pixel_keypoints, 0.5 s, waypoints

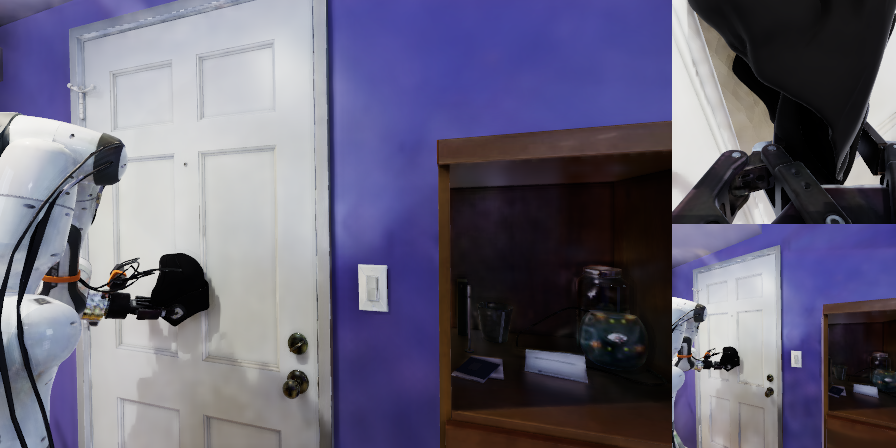R -516 264 1063, 79 21 57, 55 15 -82, 56. Camera 288, -1 -100 -1

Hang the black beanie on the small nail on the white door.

R300623530341624511342630541
